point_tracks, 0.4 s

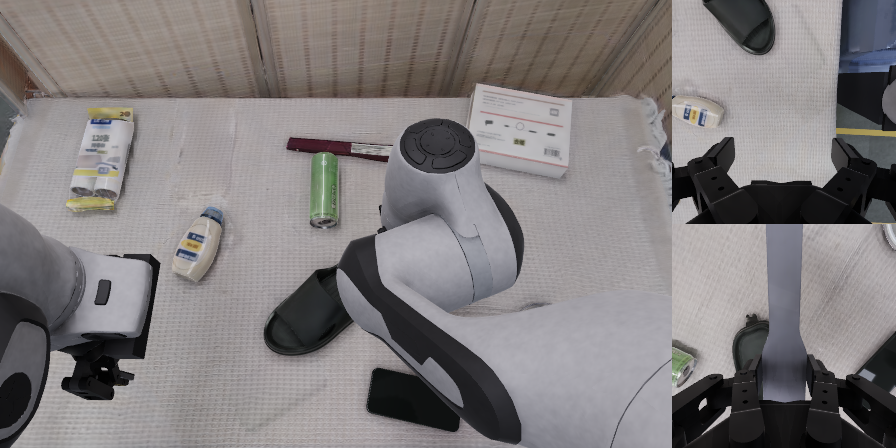R 106 53 738, 4 39 92, 45 81 -36, 37. L -242 133 558, 4 41 91, -1 91 -41, 85. Camera 861, -1 -40 -92
0: (412.4, 229.1, 0.628)
1: (394.8, 243.0, 0.748)
2: (413.3, 273.7, 0.728)
10: (77.0, 311.8, 0.449)
11: (122.7, 382.8, 0.536)
12: (139.3, 293.2, 0.579)

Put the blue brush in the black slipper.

0: (377.8, 223.3, 0.667)
1: (370.4, 246.8, 0.781)
2: (378.4, 255.9, 0.774)
